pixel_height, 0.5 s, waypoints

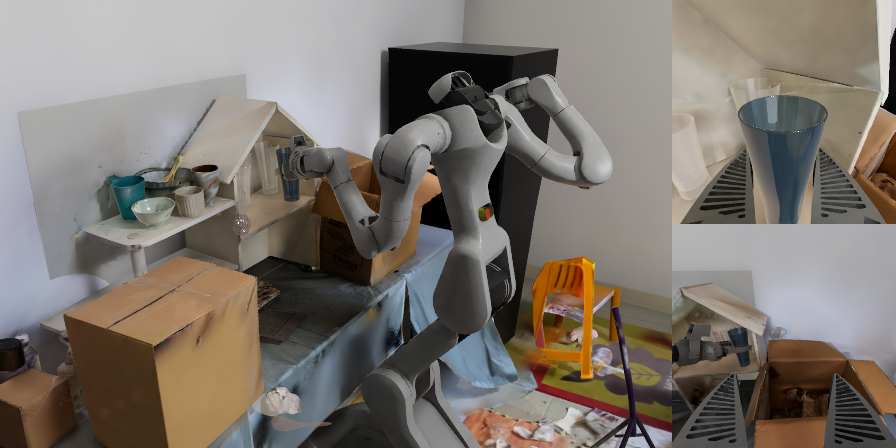R 268 391 2000, -77 37 52, 56 2 83, 118. L -157 560 2054, -29 32 90, 95 -6 32, 84. Camera 956, 0 34 94, 100 0 0

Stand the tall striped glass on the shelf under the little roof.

L287170398501500501495
